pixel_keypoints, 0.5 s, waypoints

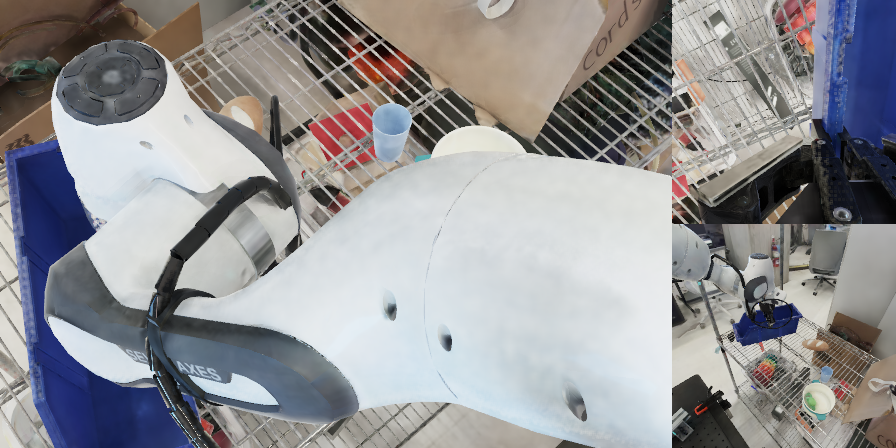R -182 48 786, -13 40 91, -95 20 -22, 9. Camera 855, 0 -47 -88

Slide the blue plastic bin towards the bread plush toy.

R393352566396442552384459549
